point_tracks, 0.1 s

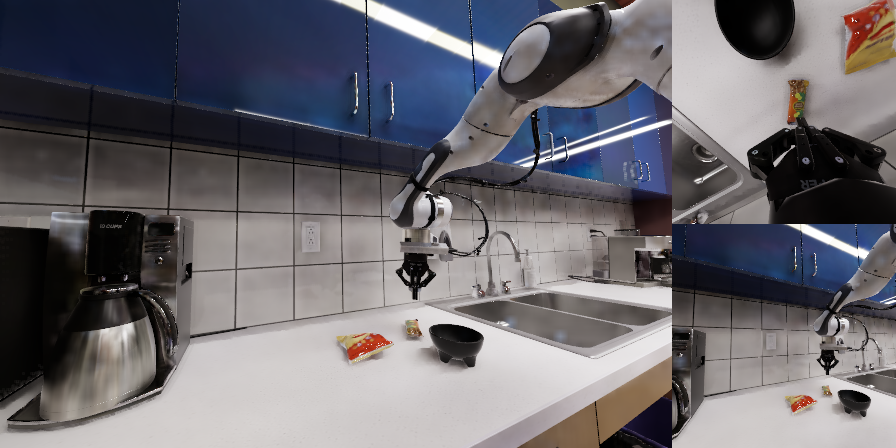R 259 235 749, -4 100 -5, -99 -3 17, 3. Camera 291, -2 -100 8
0: (415.4, 258.7, 0.755)
1: (418.4, 295.7, 0.747)
2: (411.0, 295.1, 0.751)

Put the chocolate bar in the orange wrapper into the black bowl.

0: (412.5, 267.3, 0.775)
1: (423.2, 304.7, 0.751)
2: (402.9, 303.2, 0.765)
